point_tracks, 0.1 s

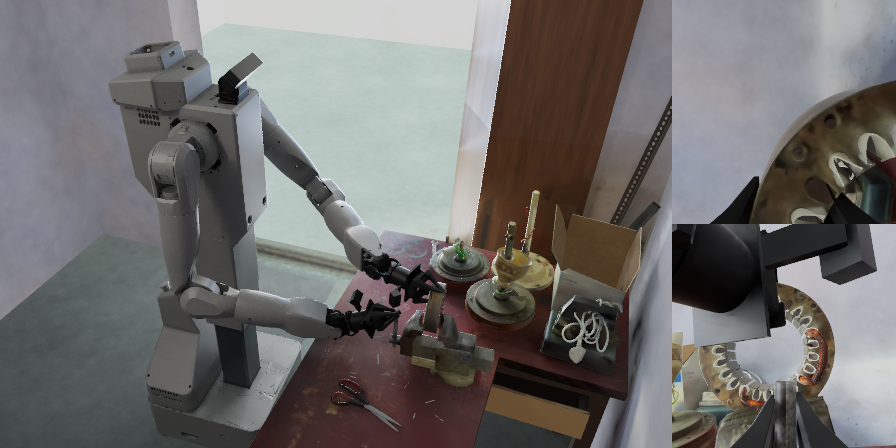R 175 263 1728, 81 -24 -53, -29 63 -72, 12. L 287 199 1650, 79 37 -50, -2 82 57, 35. Base. Camera 1365, 0 -83 -56
0: (361.7, 320.3, 1.792)
1: (397.2, 309.9, 1.740)
2: (394.8, 318.0, 1.716)
10: (402.5, 277.8, 1.710)
11: (437.5, 302.7, 1.666)
12: (439.9, 288.0, 1.634)
base: (0.000, 0.000, 0.000)

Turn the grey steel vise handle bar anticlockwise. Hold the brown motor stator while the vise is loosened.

0: (362.0, 319.8, 1.793)
1: (397.5, 308.8, 1.745)
2: (396.3, 313.3, 1.729)
10: (402.5, 277.7, 1.710)
11: (438.3, 298.2, 1.656)
12: (439.2, 292.8, 1.644)
base: (0.000, 0.000, -0.001)
